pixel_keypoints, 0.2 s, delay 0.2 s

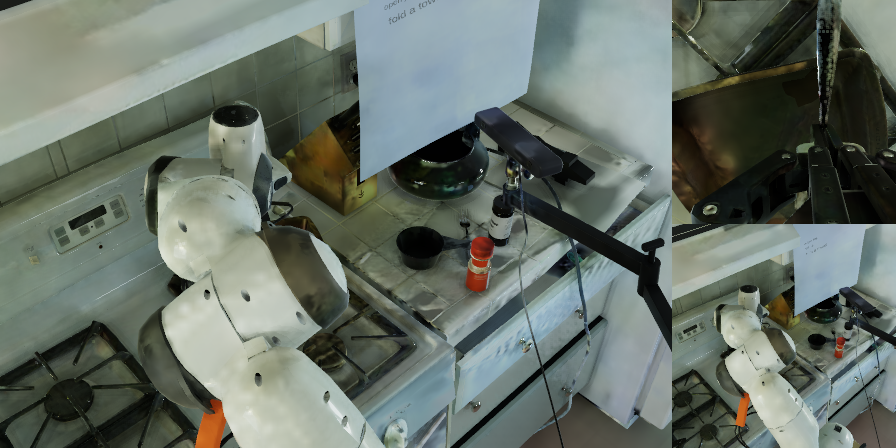R -167 65 1382, -6 67 74, -100 -6 -3, 5. Camera 1095, -1 -75 -66

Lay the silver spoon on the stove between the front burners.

R403569430409636433397641429
